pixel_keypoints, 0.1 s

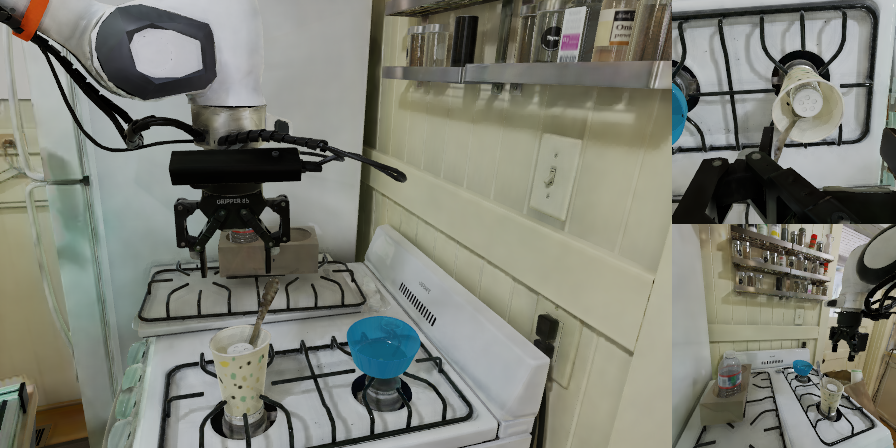R -133 64 594, -2 95 32, -98 5 -21, 78. Camera 511, 4 -94 -32

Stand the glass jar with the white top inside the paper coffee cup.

R401441503443567506362573500
